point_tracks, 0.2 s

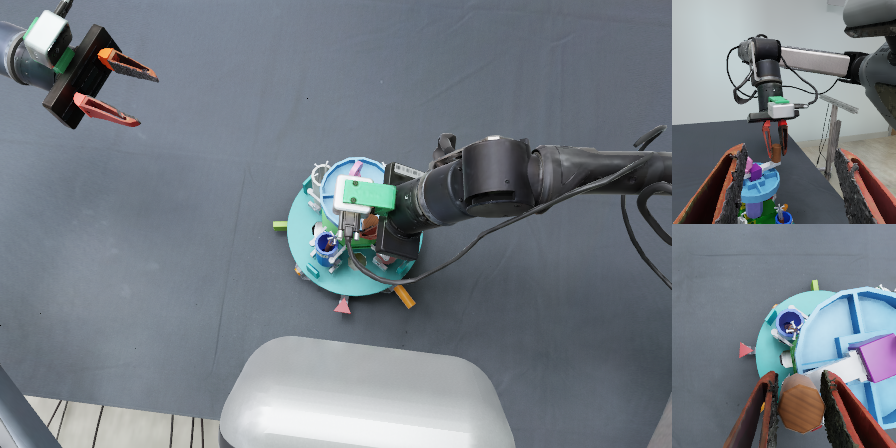R 44 -1 770, -49 17 85, 13 -96 27, 21. L -212 -135 663, 90 36 -23, -41 88 -25, 46. Camera 1027, 0 -26 -96
0: (430.2, 204.4, 0.668)
1: (369.3, 239.0, 0.765)
2: (372.9, 208.1, 0.776)
10: (52.7, 66.5, 0.691)
11: (125.7, 124.5, 0.655)
12: (155.2, 74.5, 0.671)

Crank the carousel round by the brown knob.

0: (412.0, 204.6, 0.668)
1: (353.7, 235.5, 0.767)
2: (356.2, 212.3, 0.775)
10: (52.8, 66.5, 0.691)
11: (125.6, 124.9, 0.655)
12: (155.6, 74.2, 0.671)
